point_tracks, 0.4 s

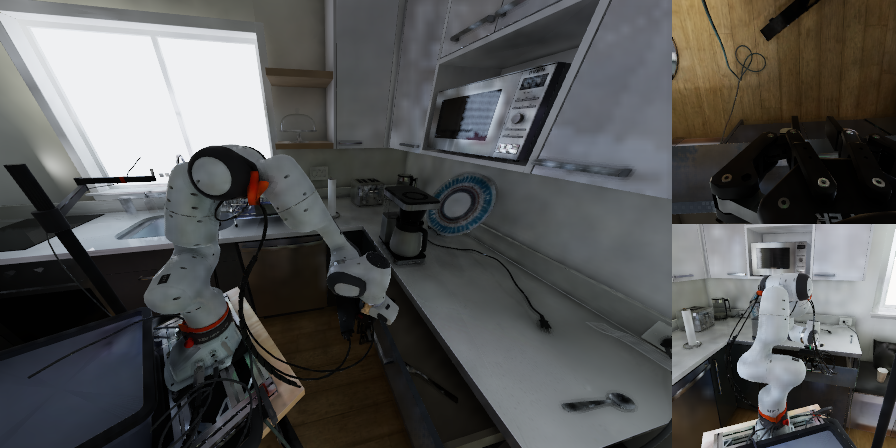R 89 401 671, -8 89 46, -13 -46 88, 34. Camera 619, 0 -89 -45
0: (366.1, 313.8, 0.616)
1: (362.8, 344.0, 0.647)
2: (359.0, 329.0, 0.695)

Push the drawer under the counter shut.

0: (374.5, 318.2, 0.650)
1: (372.3, 347.5, 0.678)
2: (367.2, 333.1, 0.726)
